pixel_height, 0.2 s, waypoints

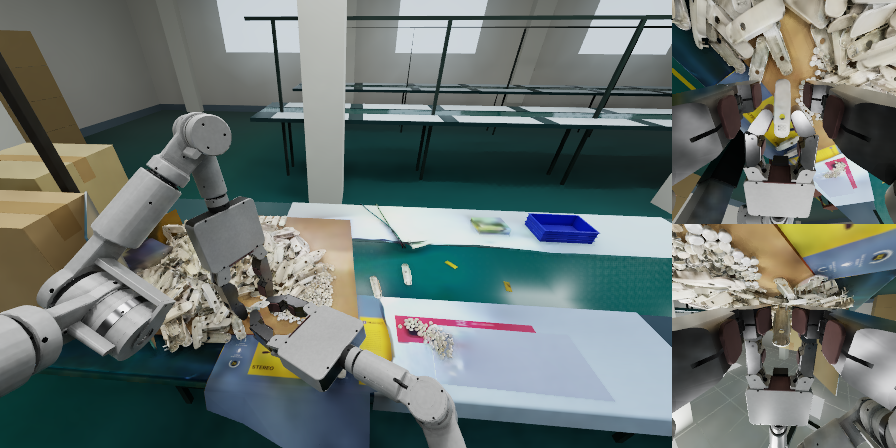R -194 591 479, -77 24 59, -61 0 -79, 25. L -219 588 499, 13 99 -10, 61 0 79, 75. Base. Camera 662, 0 55 83, 100 0 0

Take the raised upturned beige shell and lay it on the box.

R262310071500500500499 L254303074500500500478 B500500500
